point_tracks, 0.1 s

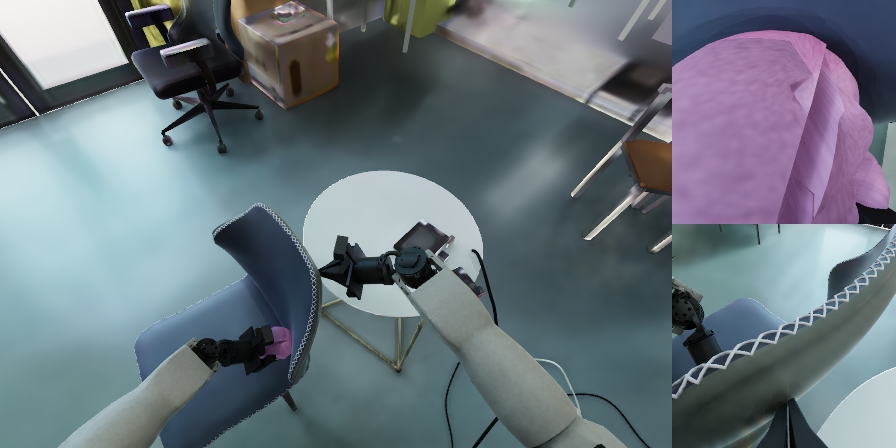R -30 111 751, -88 11 45, 20 -78 59, 1. L -162 342 918, 71 17 69, 34 77 -54, 51. Base. Camera 1455, 0 -59 -80
0: (372.4, 270.5, 0.697)
1: (321.8, 277.0, 0.745)
2: (323.9, 268.8, 0.757)
10: (237.8, 351.9, 0.835)
11: (280.5, 360.3, 0.899)
12: (274.2, 335.6, 0.937)
base: (0.000, 0.000, 0.000)

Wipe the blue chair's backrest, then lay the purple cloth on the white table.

0: (372.4, 270.5, 0.697)
1: (321.8, 277.1, 0.745)
2: (324.0, 268.6, 0.758)
10: (237.9, 355.7, 0.831)
11: (280.3, 363.6, 0.895)
12: (274.8, 340.5, 0.931)
